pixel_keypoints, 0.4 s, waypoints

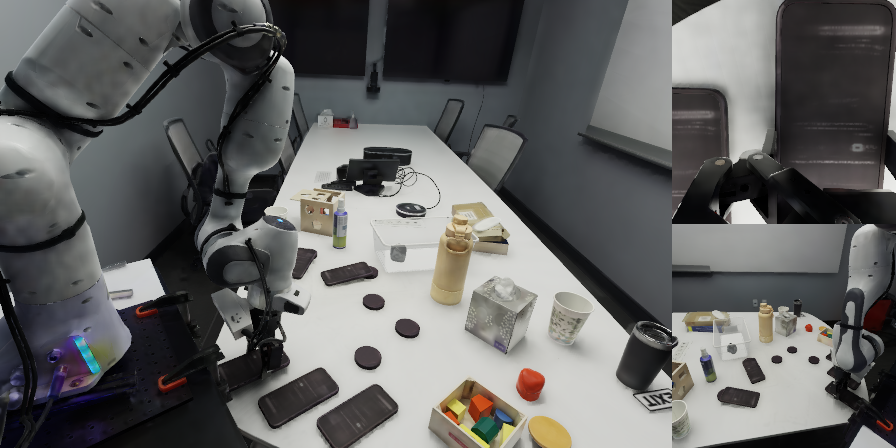R -175 315 806, -20 93 32, -57 -37 73, 77. Camera 653, 3 -90 -43

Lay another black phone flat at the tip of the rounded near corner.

R430650499431729519420705483
